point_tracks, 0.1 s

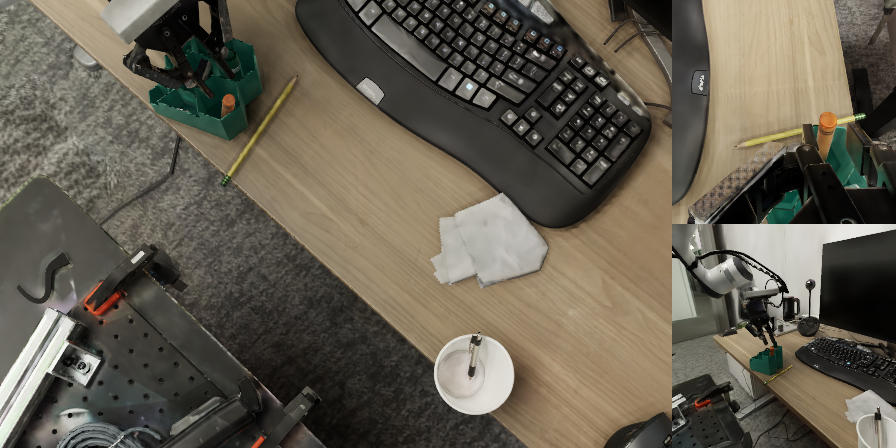R -140 -167 961, 45 57 69, -71 69 -11, 29. Camera 1052, 0 -18 -98
0: (152.2, -0.3, 0.878)
1: (230.2, 64.3, 0.963)
2: (198.9, 93.2, 0.958)

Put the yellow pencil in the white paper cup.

0: (150.4, -1.4, 0.829)
1: (227.8, 66.5, 0.920)
2: (191.6, 93.0, 0.919)
